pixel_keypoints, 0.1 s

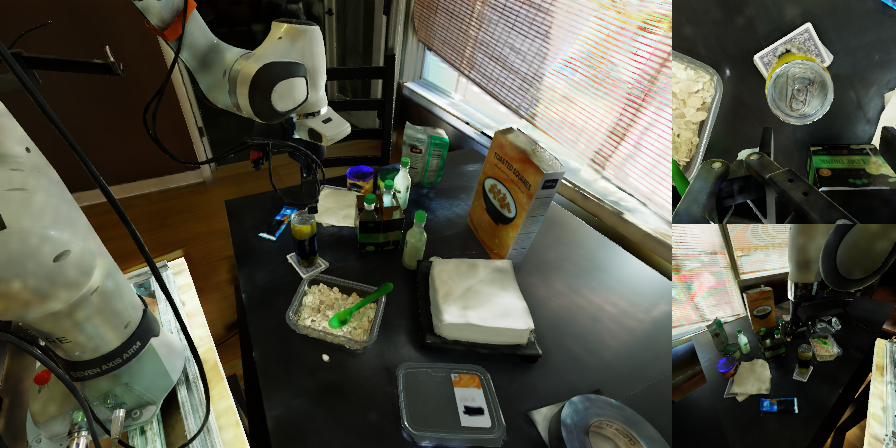R -53 -53 731, 2 75 66, -8 -65 75, 78. Camera 629, -1 -76 -65

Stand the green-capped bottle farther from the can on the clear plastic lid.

R502371523504462523501428515
